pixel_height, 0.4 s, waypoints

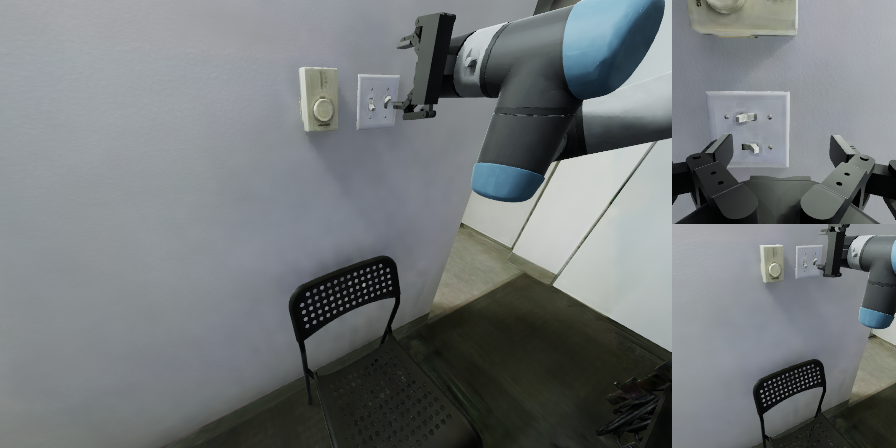R 124 -38 502, -42 0 91, 0 -100 0, 85. Camera 493, 0 51 86, 100 1 0

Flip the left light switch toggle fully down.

done
